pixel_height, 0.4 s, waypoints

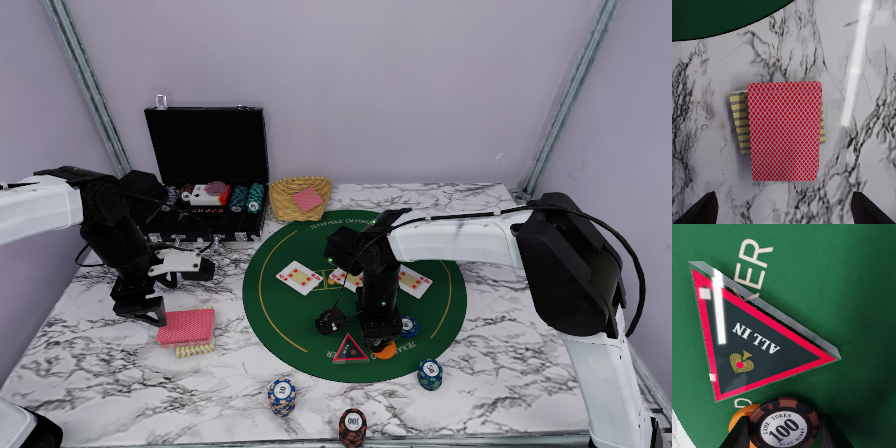R 80 620 394, 0 100 -10, -13 10 99, 39. L -292 531 405, 18 98 1, 11 -1 -99, 78. Camera 637, 1 65 76, 100 -1 0

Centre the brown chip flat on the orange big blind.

R379337026509500513497 L164302106500500500501
